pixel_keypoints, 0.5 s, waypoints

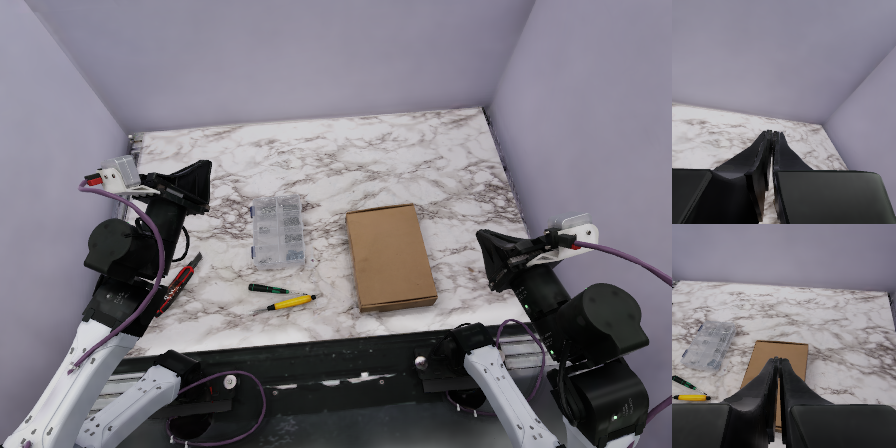R 233 19 596, -30 -81 50, 95 -23 20, 0. L -230 -97 657, 17 -94 28, 82 -2 -57, 0. Camera 949, -2 -48 -88

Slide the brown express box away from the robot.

R663608644607559679615548675 L412540623443471670435472665
